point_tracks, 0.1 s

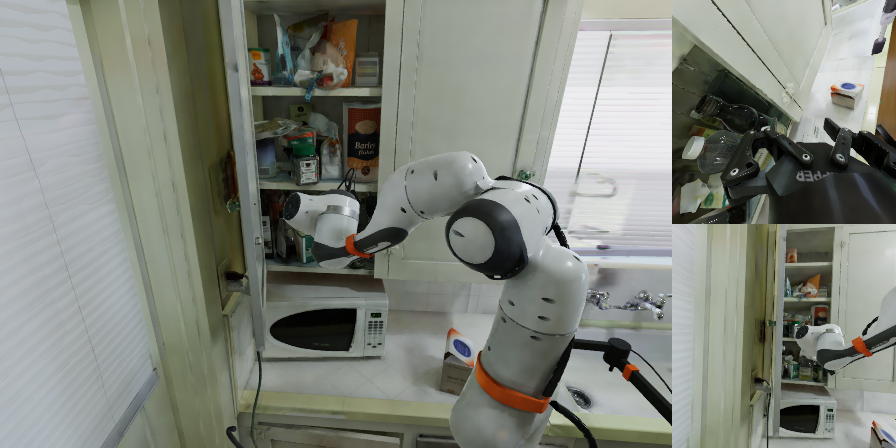R 89 69 1129, 57 32 76, 31 78 -55, 82. Camera 978, 0 -93 -37
0: (343.5, 234.9, 1.038)
1: (359.5, 233.2, 1.157)
2: (371.1, 260.2, 1.101)

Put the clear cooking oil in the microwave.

0: (338.1, 241.9, 1.043)
1: (345.0, 232.1, 1.168)
2: (368.2, 251.6, 1.128)
